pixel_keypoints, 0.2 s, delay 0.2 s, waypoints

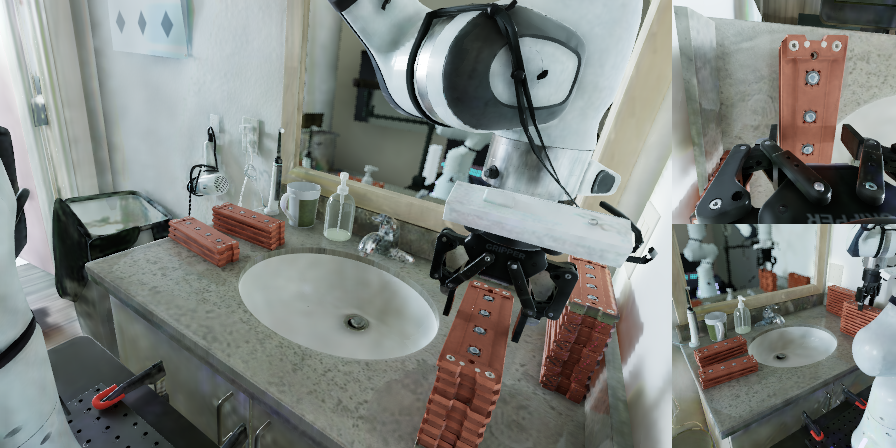R 173 118 424, -11 92 38, -87 -28 41, 74. Camera 401, 11 -92 -38

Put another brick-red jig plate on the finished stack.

R675503497695668488601616503
